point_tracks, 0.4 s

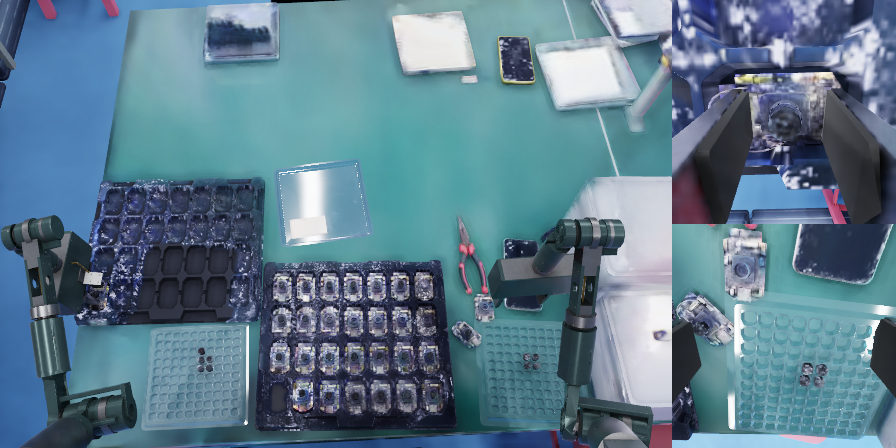R 366 149 1173, 1 48 88, 100 -7 2, 80. L -534 152 1294, 15 45 88, 1 89 -46, 31. Camera 1245, -2 -46 -89
0: (536.0, 274.6, 1.068)
1: (494.0, 300.5, 1.172)
2: (543.4, 296.8, 1.174)
10: (64.1, 272.0, 1.188)
11: (92.2, 303.7, 1.282)
12: (96.3, 281.8, 1.305)

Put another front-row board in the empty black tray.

0: (536.0, 274.6, 1.068)
1: (494.0, 300.4, 1.172)
2: (543.4, 296.7, 1.174)
10: (61.7, 270.4, 1.178)
11: (90.3, 302.4, 1.272)
12: (94.4, 280.3, 1.296)
